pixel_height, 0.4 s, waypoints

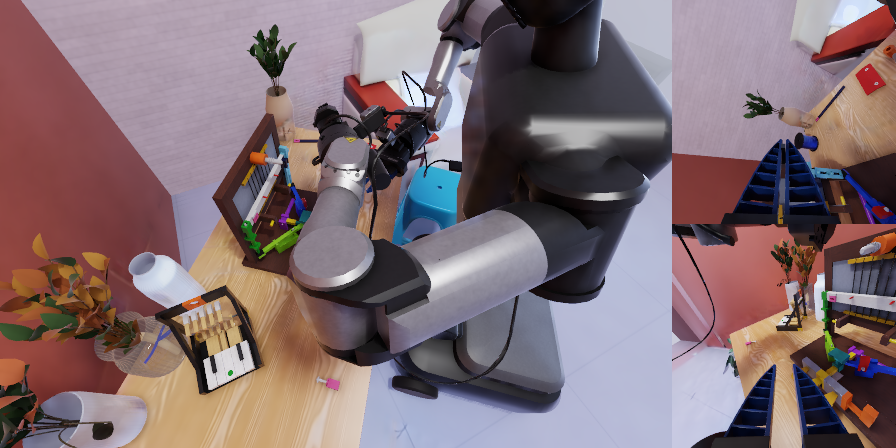R 79 580 515, -63 21 -75, -72 21 67, 21. L -17 430 612, -12 27 96, 45 87 -19, 5. Camera 796, -1 83 56, 100 1 0

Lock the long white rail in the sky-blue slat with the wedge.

R366188216500501500501 L327119365502491488495
